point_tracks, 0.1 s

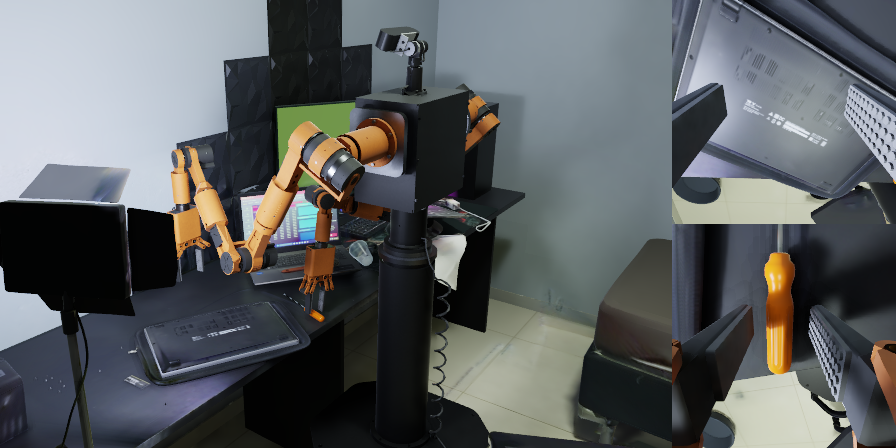R -63 247 1867, -11 96 26, 79 -8 61, 38. L -399 141 1731, 2 95 32, 58 -27 77, 73. Camera 897, 0 -94 -34
0: (318.8, 269.5, 1.836)
1: (306.7, 309.4, 1.849)
2: (322.6, 306.3, 1.885)
10: (185.5, 234.3, 1.692)
11: (202.3, 270.1, 1.767)
12: (176.7, 281.5, 1.695)

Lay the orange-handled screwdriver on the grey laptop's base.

0: (318.3, 272.2, 1.840)
1: (305.8, 312.1, 1.852)
2: (322.2, 308.9, 1.889)
10: (185.5, 234.3, 1.692)
11: (202.3, 270.1, 1.766)
12: (176.7, 281.6, 1.695)
